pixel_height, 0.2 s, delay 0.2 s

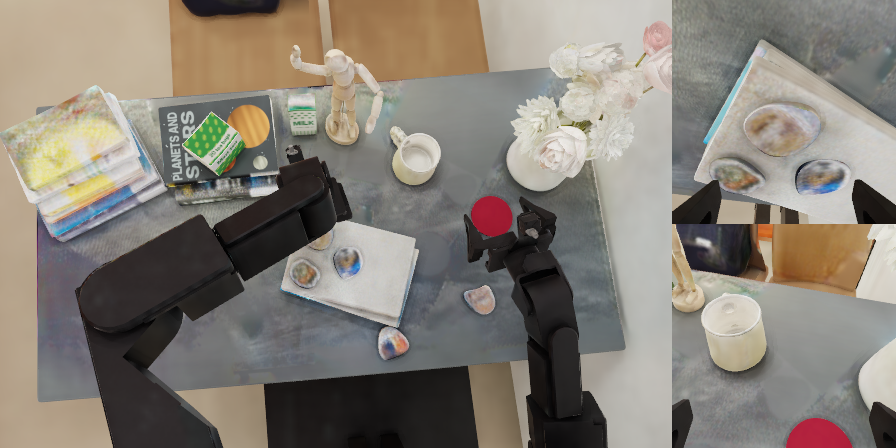R 276 835 154, -25 44 86, 95 -3 30, 99. L -35 853 139, 6 98 -20, 95 0 30, 73. Camera 1002, 0 99 16, 100 0 0

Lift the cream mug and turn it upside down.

R463195133493485498500 L315223154498499499501
